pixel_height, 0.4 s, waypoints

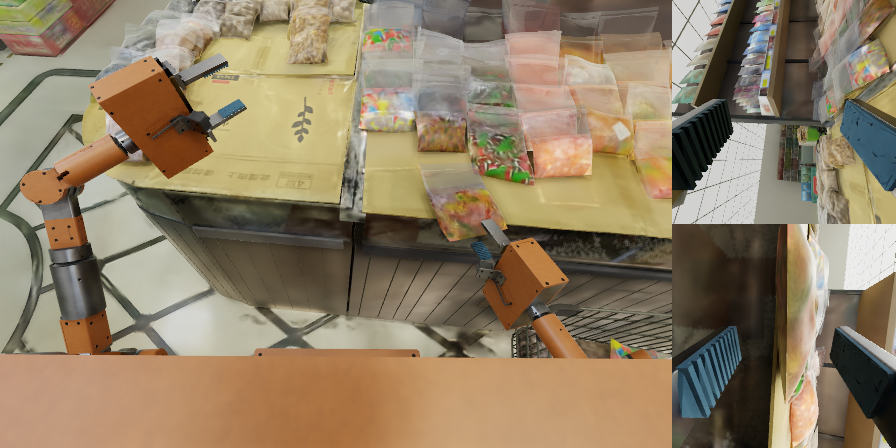R 296 559 316, -23 17 96, -4 -98 17, 61. L -172 312 450, 78 -10 61, 8 99 7, 73. Base. Camera 575, 0 85 53, 100 0 0

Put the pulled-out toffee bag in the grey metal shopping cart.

R479227017500500500499 L227087263500500500499 B500500500
